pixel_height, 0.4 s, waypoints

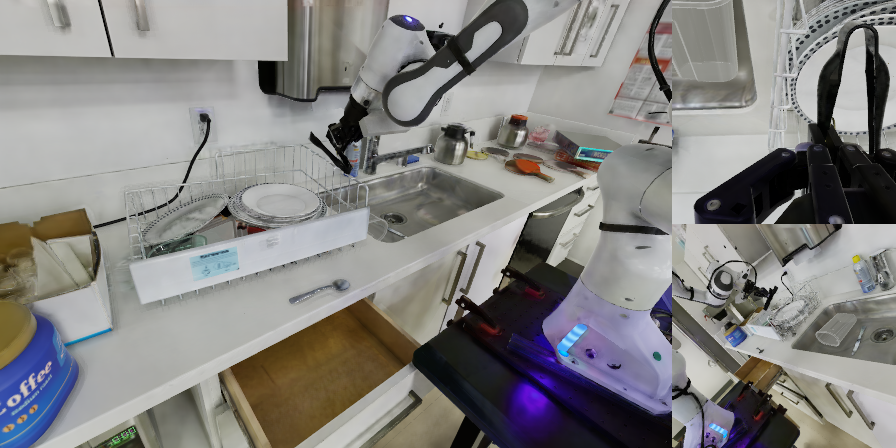R 31 268 863, -30 87 40, -82 -2 -57, 7. Camera 675, 4 50 86, 100 -7 0

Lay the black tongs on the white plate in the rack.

R292180293492504492493
